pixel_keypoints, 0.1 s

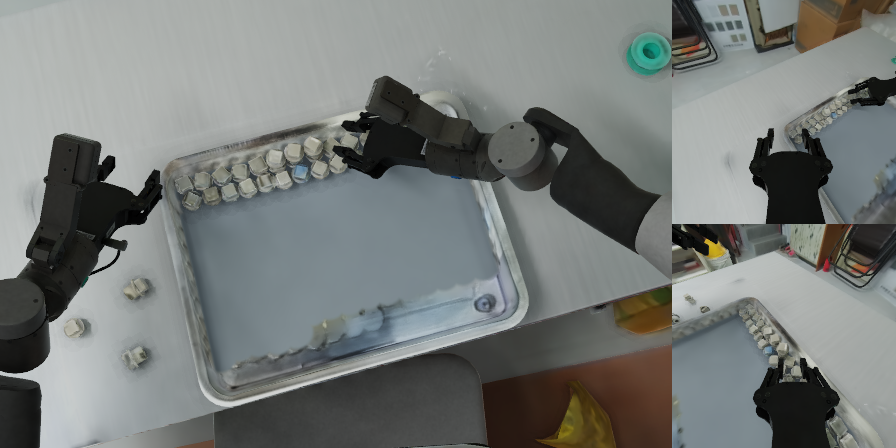R 14 -113 1109, -78 -16 61, 34 -92 20, 29. L -244 -61 996, 24 -61 75, 95 29 -7, 51. Camera 1134, 0 -22 -98

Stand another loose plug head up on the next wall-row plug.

R605397490523397492537354491 L233546513310471513261441513
